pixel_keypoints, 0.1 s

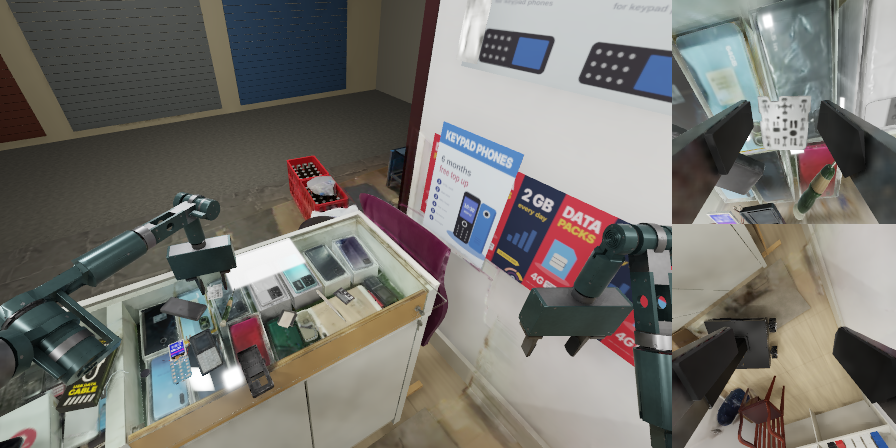R 431 250 647, 2 81 59, 100 -1 -2, 80. L -342 175 897, 1 79 61, 95 -19 24, 52. Base. Camera 694, 0 -80 -60

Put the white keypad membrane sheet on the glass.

R736627500687684500737684500 L368546500394588501364598499 B500500500
